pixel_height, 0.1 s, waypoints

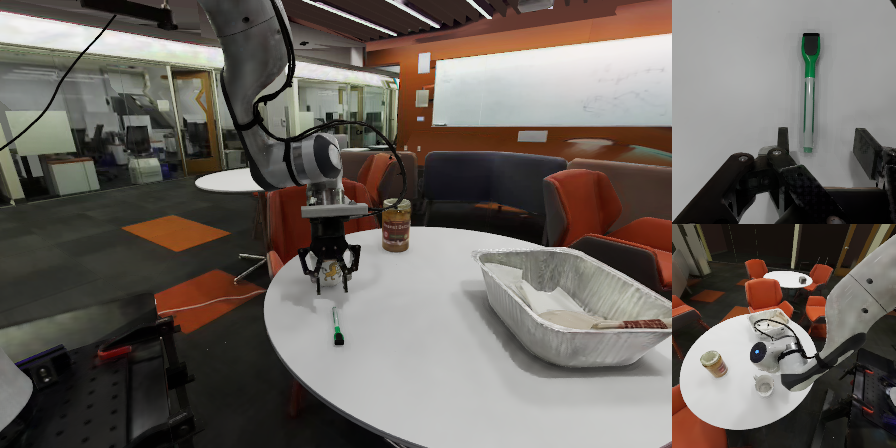R -18 363 630, 5 89 -46, -99 -1 -12, 55. Camera 422, -1 32 95, 100 3 0

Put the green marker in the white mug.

R334300034500500500499
